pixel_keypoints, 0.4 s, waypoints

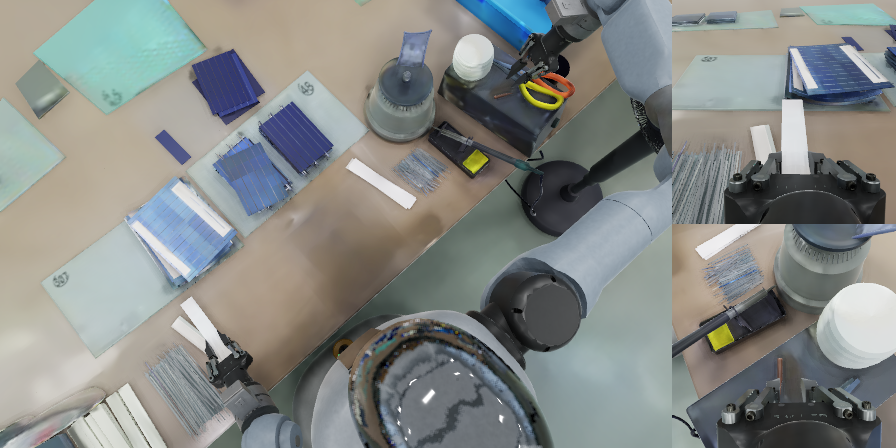R 400 -324 1161, -34 34 88, -28 -92 25, 22. L -264 246 1103, -52 -46 72, 77 -61 17, 29. Camera 1176, 0 -27 -96

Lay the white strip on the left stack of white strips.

R712238501679301501671275502 L400724501386661500371678502
